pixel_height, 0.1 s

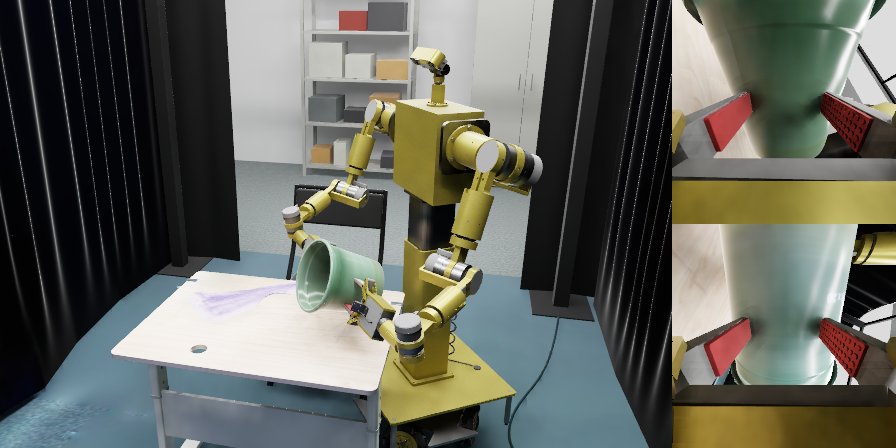R -18 782 1721, 37 0 -93, 36 -92 14, 74. L 48 782 1556, -38 1 93, 36 -92 15, 74. Camera 959, 0 34 94, 100 0 0

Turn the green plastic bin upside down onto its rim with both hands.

R330270176519500455497 L353293178519500455498
